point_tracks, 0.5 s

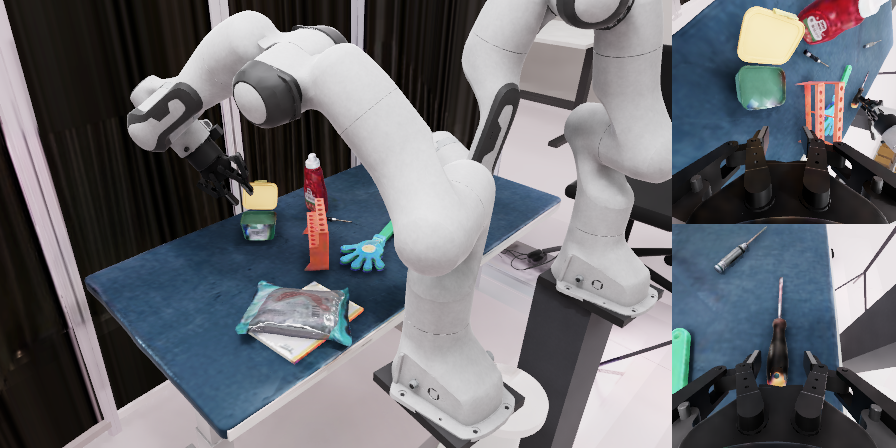R 255 34 1326, 40 48 78, 74 33 -59, 52. L -235 -74 1303, 60 70 39, 80 -51 -32, 40. Camera 735, 0 -87 -50
0: (425.2, 213.5, 1.232)
1: (426.2, 232.6, 1.347)
2: (450.8, 242.4, 1.305)
10: (206.4, 157.2, 1.257)
11: (249.4, 187.5, 1.294)
12: (231.4, 200.2, 1.313)

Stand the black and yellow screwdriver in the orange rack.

0: (423.2, 217.9, 1.243)
1: (424.3, 236.3, 1.357)
2: (448.6, 246.4, 1.315)
10: (206.4, 157.2, 1.256)
11: (249.4, 187.5, 1.293)
12: (231.3, 200.2, 1.312)
